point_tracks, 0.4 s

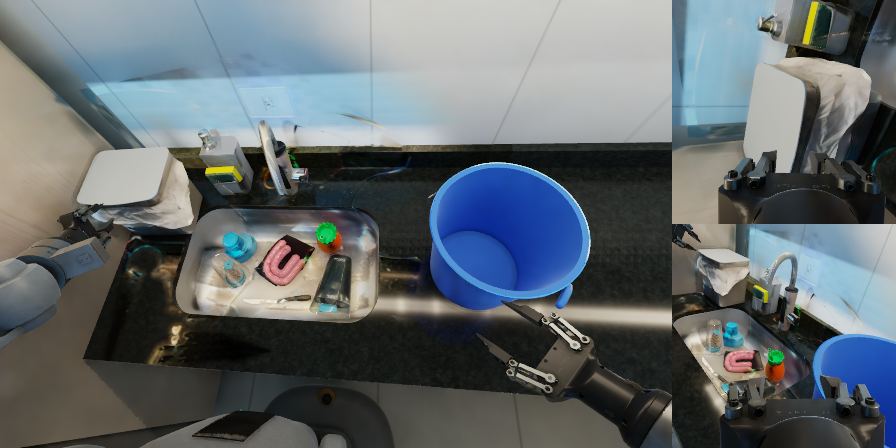R 238 146 497, -52 -34 78, 67 -74 12, 61. L -502 -23 721, -19 -42 89, 27 85 46, 37. Camera 842, -10 -45 -89
0: (582.9, 378.0, 0.403)
1: (478.0, 342.3, 0.492)
2: (510.9, 300.8, 0.501)
10: (77.8, 238.8, 0.615)
11: (112.8, 224.4, 0.734)
12: (97.4, 201.9, 0.708)

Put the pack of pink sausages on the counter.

0: (526.6, 372.8, 0.414)
1: (434.9, 348.1, 0.505)
2: (462.1, 303.8, 0.516)
10: (77.9, 238.8, 0.615)
11: (112.7, 224.2, 0.734)
12: (97.6, 202.1, 0.708)
